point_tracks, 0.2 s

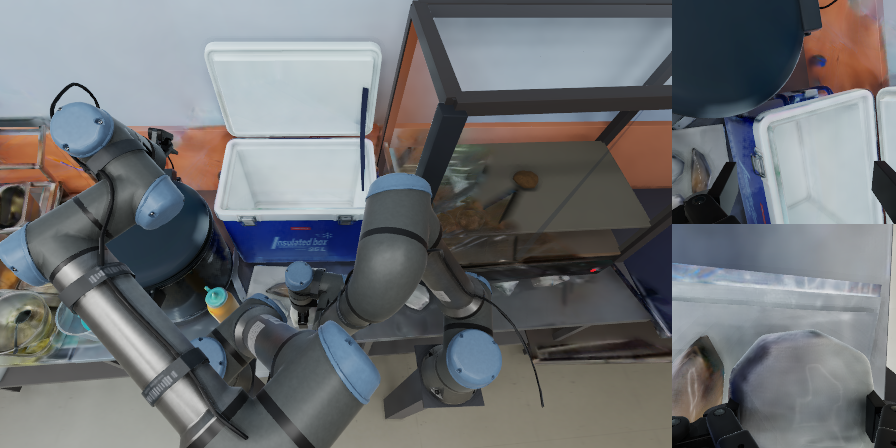R -105 298 1192, -1 53 85, 2 85 -53, 69. L -372 -114 795, -7 6 100, 14 -99 7, 88. Camera 1234, 2 -54 -84
0: (302.6, 299.8, 1.091)
1: (305.3, 299.7, 1.216)
2: (304.6, 325.6, 1.169)
10: (145.4, 160.7, 0.675)
11: (174.5, 149.9, 0.798)
12: (166.4, 196.8, 0.791)

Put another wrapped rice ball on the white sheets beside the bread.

0: (301.4, 299.9, 1.090)
1: (304.2, 299.8, 1.216)
2: (303.4, 325.7, 1.168)
10: (145.4, 160.7, 0.676)
11: (174.4, 150.0, 0.799)
12: (166.4, 196.8, 0.791)
